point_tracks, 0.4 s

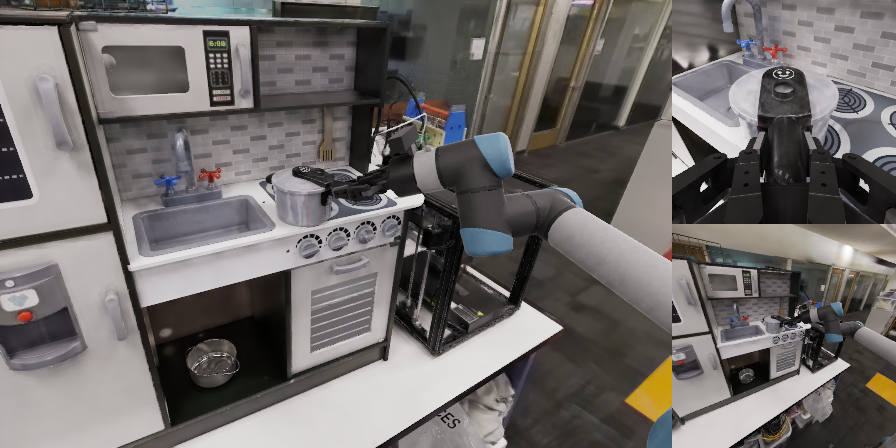R 19 -70 777, -84 14 52, 42 -42 80, 29. Camera 920, 4 -87 -48
0: (402.2, 176.4, 0.715)
1: (340.5, 193.2, 0.757)
2: (350.5, 184.6, 0.796)

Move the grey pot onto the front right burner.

0: (403.4, 167.9, 0.706)
1: (344.0, 182.7, 0.760)
2: (348.1, 179.3, 0.776)
